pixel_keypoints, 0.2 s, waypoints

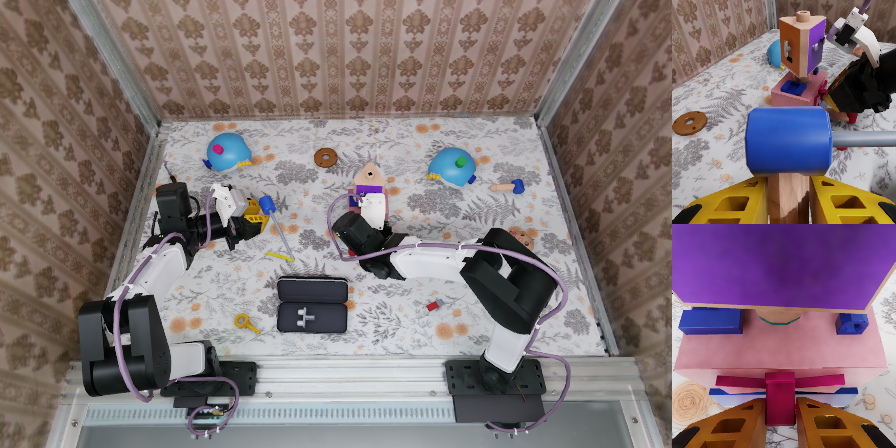R 78 1 1006, 2 -38 93, 100 0 -2, 14. L -159 -22 906, 87 -25 42, 44 78 -44, 18. Camera 958, -3 -49 -87

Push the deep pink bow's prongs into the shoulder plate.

R535532500528501500536501500 L372506500429490505425480496
